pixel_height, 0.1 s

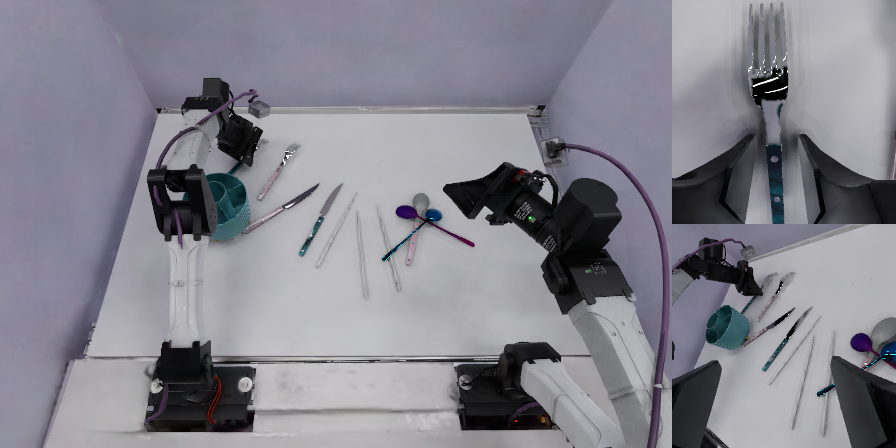R 232 569 397, -53 16 83, 73 60 34, 90. L -245 839 686, 29 88 37, 81 -2 -58, 37. Camera 857, 0 87 50, 100 0 0

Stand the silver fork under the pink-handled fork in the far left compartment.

R467189287 L245157016503499500499
